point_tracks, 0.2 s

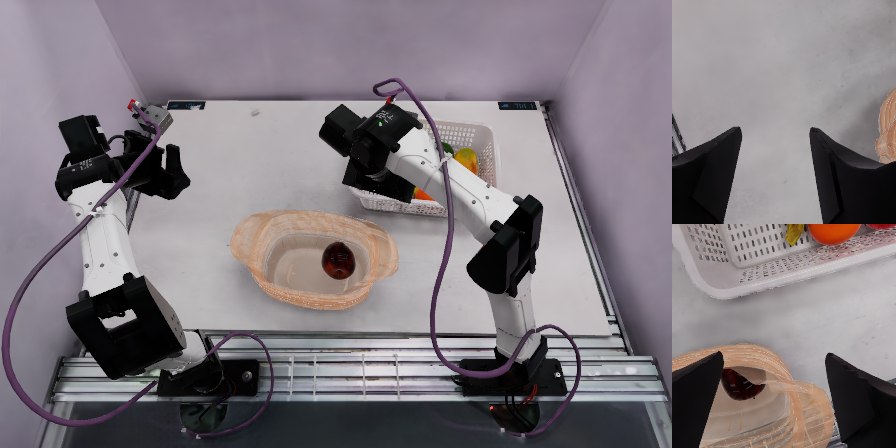R 94 -71 885, 27 0 96, 92 30 -26, 83. L -325 -98 881, 35 -32 88, 91 34 -24, 58. Camera 933, -2 -52 -85
0: (371.7, 183.0, 0.770)
1: (359.3, 181.4, 0.898)
2: (407.9, 195.6, 0.872)
10: (126.6, 190.1, 0.776)
11: (189.2, 181.1, 0.872)
12: (156.7, 168.6, 0.891)

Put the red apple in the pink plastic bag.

0: (387.0, 174.0, 0.790)
1: (374.8, 178.2, 0.921)
2: (422.5, 193.3, 0.888)
10: (126.7, 190.2, 0.776)
11: (189.3, 181.2, 0.872)
12: (156.6, 168.5, 0.891)
